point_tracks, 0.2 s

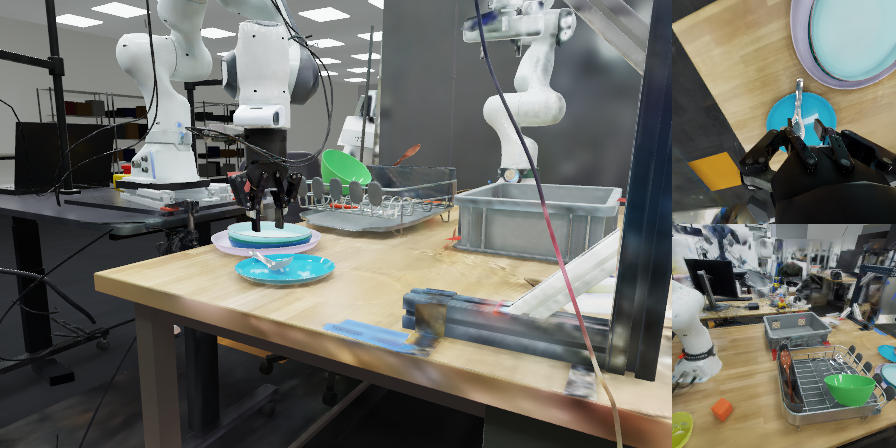R -124 0 855, -1 98 18, 79 -11 61, 43. Camera 237, 0 -98 -18
0: (266.3, 157.1, 0.834)
1: (252.1, 226.0, 0.836)
2: (282.5, 222.2, 0.875)

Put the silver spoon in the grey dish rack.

0: (265.3, 174.5, 0.843)
1: (252.0, 242.7, 0.845)
2: (281.6, 238.0, 0.884)
